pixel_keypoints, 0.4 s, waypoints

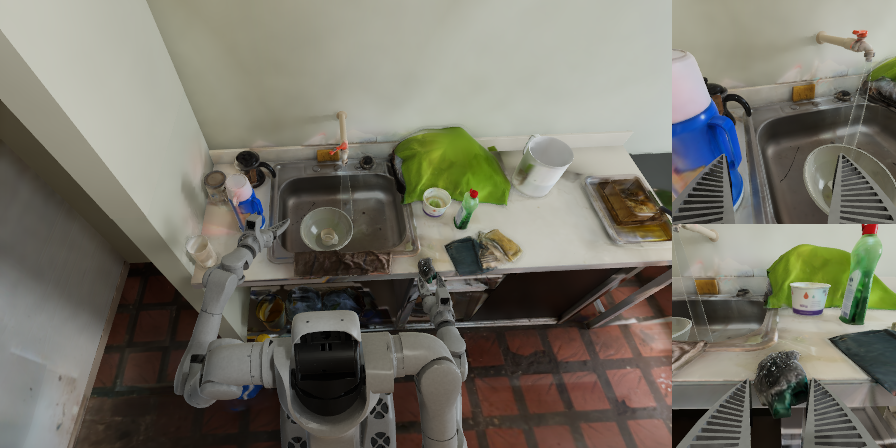R 365 210 1456, -3 -58 82, 100 -5 0, 64. L -244 -23 1409, 20 -47 86, 97 18 -14, 118. Camera 1342, -2 -56 -83

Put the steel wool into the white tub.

R600613505579580504604579504 L398512458432489454394478456
